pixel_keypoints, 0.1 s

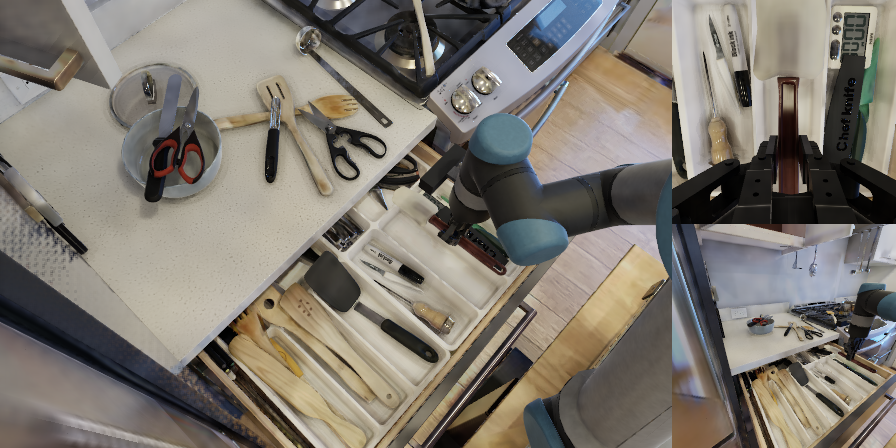R 218 16 955, 0 45 89, 68 -66 33, 16. Camera 865, 0 -45 -89

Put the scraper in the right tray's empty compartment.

R631483543614534541620523535
